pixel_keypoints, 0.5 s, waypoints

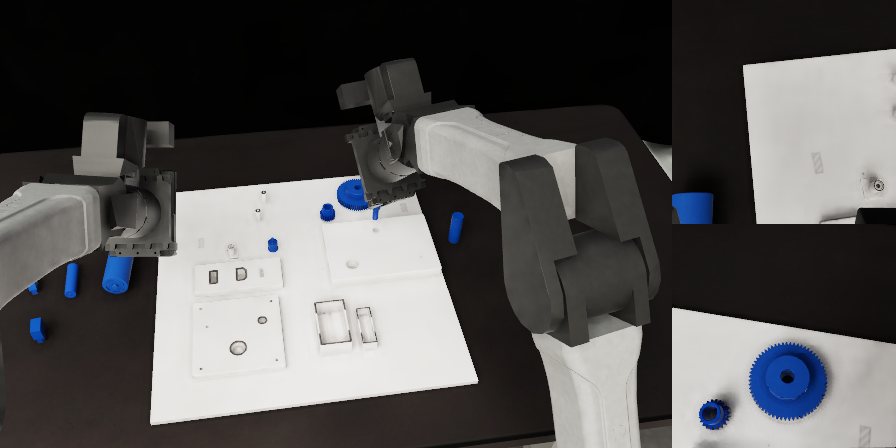R 55 -29 928, -22 9 97, 94 -23 24, 10. L -225 32 847, 0 1 100, 100 -1 0, 26. Camera 706, 0 -70 -71

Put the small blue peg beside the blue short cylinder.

R606401441571428452585424448 L365527510405535507373531509
